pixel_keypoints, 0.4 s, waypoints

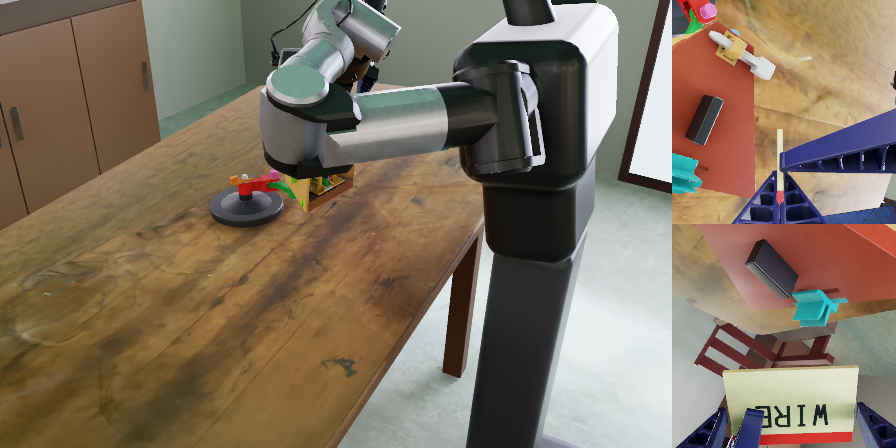R 9 -244 1371, -16 95 -27, 88 26 39, 70. L -10 -242 1353, -20 23 95, 16 -95 26, 3. Camera 788, 0 -86 -51

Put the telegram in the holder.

R515227502483294500527320503 L508272500496307499494319500
